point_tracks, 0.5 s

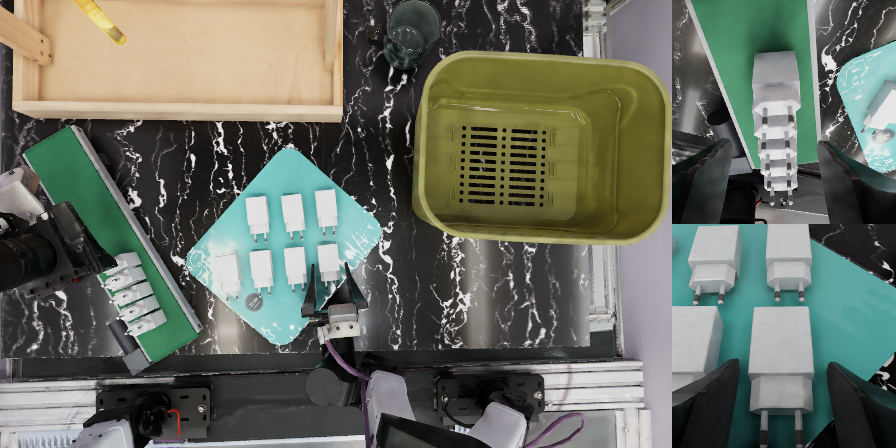R -10 85 719, -9 -99 12, 100 -9 3, 57. L -361 63 571, -5 -11 99, 92 -40 0, 56. Camera 741, 4 -1 -100
0: (336.7, 336.6, 0.705)
1: (309.8, 271.9, 0.718)
2: (351.2, 268.0, 0.720)
10: (28.8, 289.2, 0.452)
11: (113.0, 256.7, 0.571)
12: (65.1, 277.3, 0.571)

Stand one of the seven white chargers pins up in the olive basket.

0: (335.8, 336.4, 0.705)
1: (309.9, 271.6, 0.718)
2: (349.3, 267.9, 0.721)
10: (28.8, 289.2, 0.452)
11: (113.0, 256.6, 0.571)
12: (65.1, 277.4, 0.571)
